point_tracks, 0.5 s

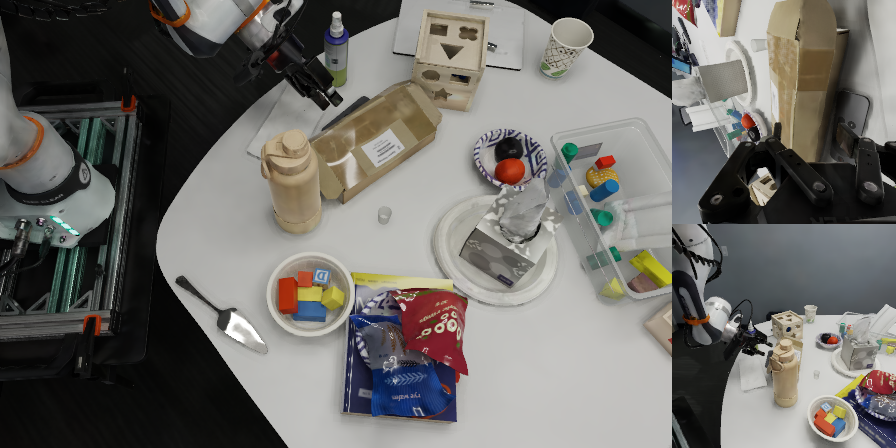R -10 -243 1012, 66 66 35, -39 -10 92, 66. Camera 909, 0 -43 -90
0: (289.6, 57.8, 0.970)
1: (339.4, 101.2, 0.973)
2: (323.3, 106.4, 1.052)

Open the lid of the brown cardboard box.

0: (303.6, 72.2, 0.984)
1: (352.9, 114.7, 0.988)
2: (335.9, 118.2, 1.067)
